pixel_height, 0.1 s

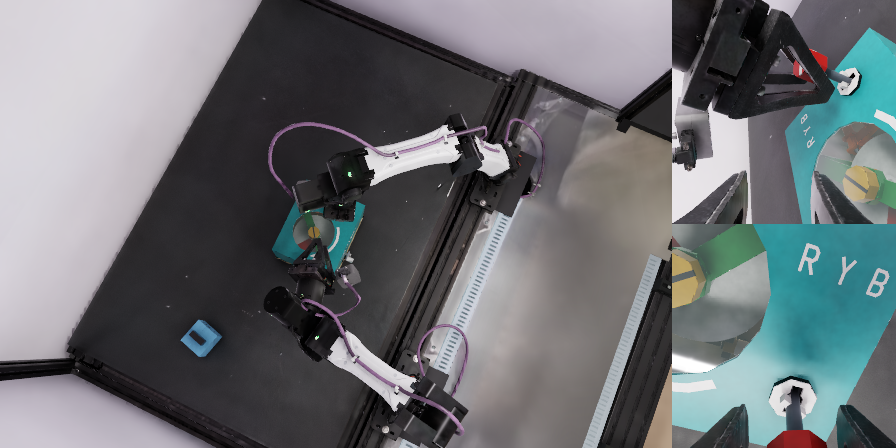R 12 1207 315, -5 100 3, 9 -2 100, 37. L -30 1159 209, 18 30 94, 38 86 -35, 27. Camera 1369, 0 98 22, 100 0 0

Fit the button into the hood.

R344205167497498494501 L320248209500500500499
